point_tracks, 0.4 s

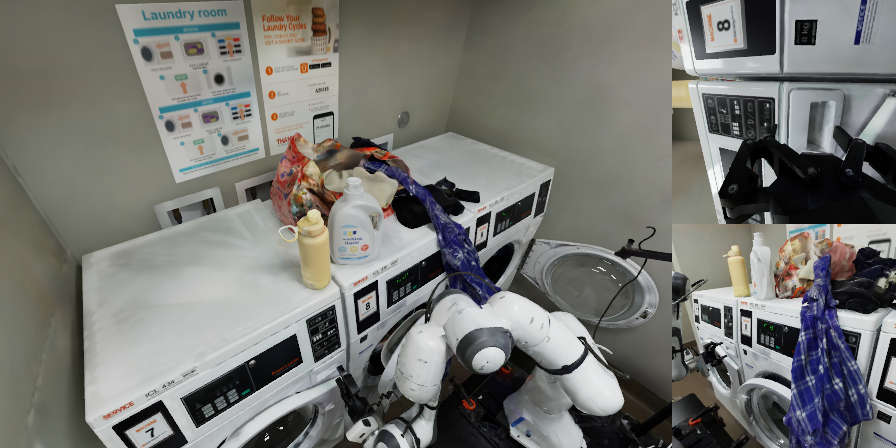R 6 504 1061, -51 -58 63, -5 76 65, 88. Camera 752, 0 -80 -60
0: (357.4, 405.7, 0.985)
1: (338.6, 365.0, 1.026)
2: (337.0, 379.1, 1.096)

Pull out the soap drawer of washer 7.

0: (358.1, 406.1, 0.991)
1: (338.5, 366.3, 1.023)
2: (335.9, 379.0, 1.097)
